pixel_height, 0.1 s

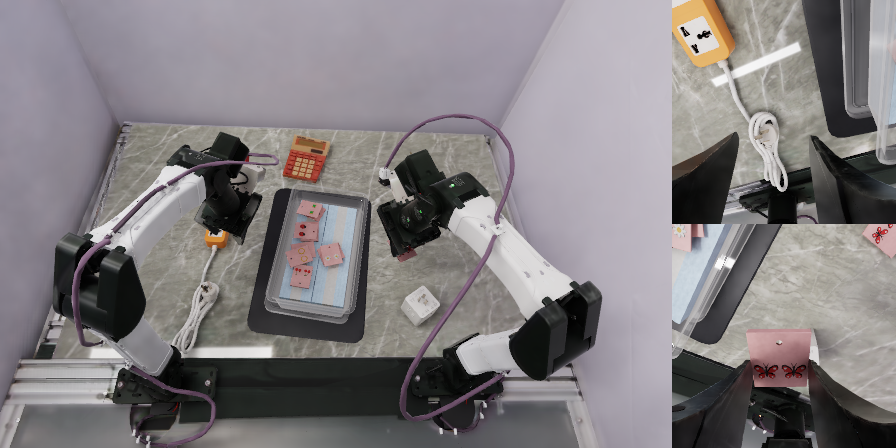R 190 747 431, -17 94 30, 89 2 46, 43. L -180 782 466, 10 97 23, 92 0 -38, 57. Camera 933, 6 84 54, 100 -7 0

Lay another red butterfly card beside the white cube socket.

R428241175491557497495 L230232151500500500499
